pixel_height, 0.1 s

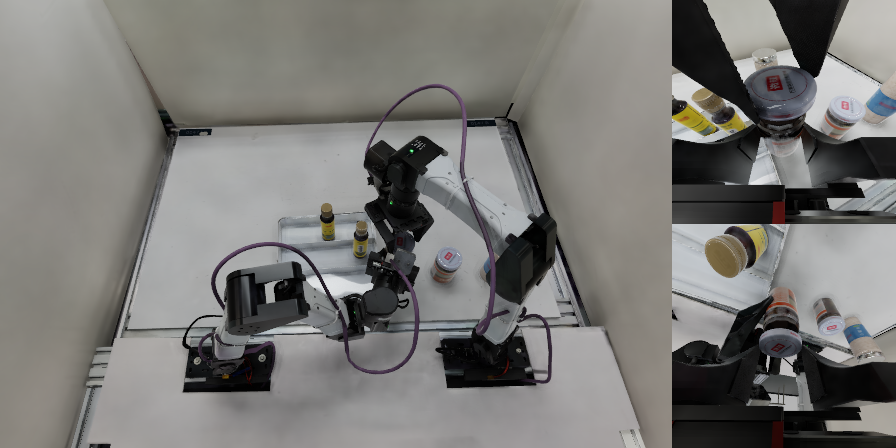R 133 755 401, -3 100 -1, 90 3 44, 62. L 127 829 402, 35 3 94, 94 4 -35, 61. Camera 950, -2 86 51, 100 2 0

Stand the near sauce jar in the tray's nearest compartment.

R411234198501508501459 L387258131498497499459
